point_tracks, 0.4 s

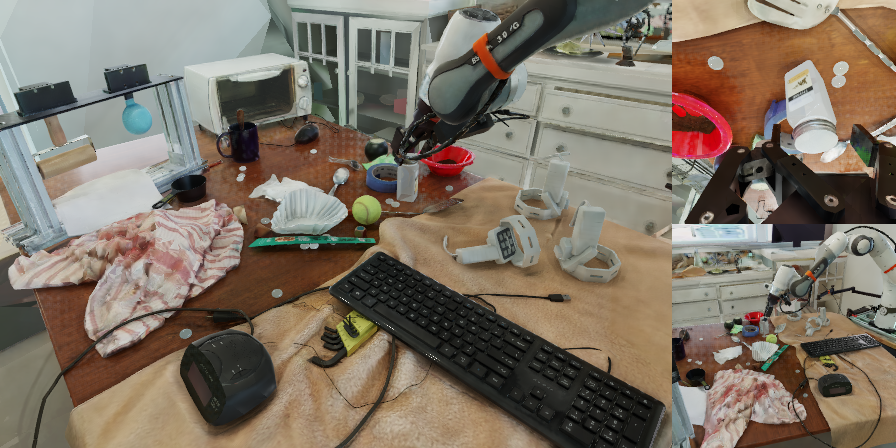R 172 -151 1012, -20 59 78, -86 28 -43, 70. Camera 509, -3 -85 -52
0: (430.4, 117.2, 0.918)
1: (426.2, 154.2, 1.031)
2: (395.4, 162.4, 0.992)

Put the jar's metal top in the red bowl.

0: (428.6, 117.7, 0.920)
1: (424.0, 153.4, 1.034)
2: (394.3, 161.4, 0.998)
